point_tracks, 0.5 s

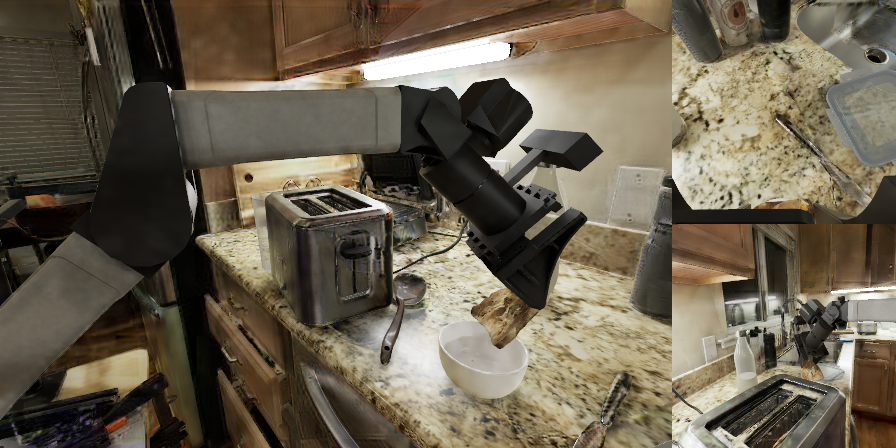R 226 80 397, 75 65 16, -7 32 -95, 52. Camera 341, -3 -95 -30
0: (454.1, 226.0, 0.378)
1: (509.5, 276.1, 0.431)
2: (537.5, 306.6, 0.363)

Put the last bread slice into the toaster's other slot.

0: (388.2, 150.7, 0.356)
1: (460.5, 193.3, 0.417)
2: (488.5, 210.1, 0.352)
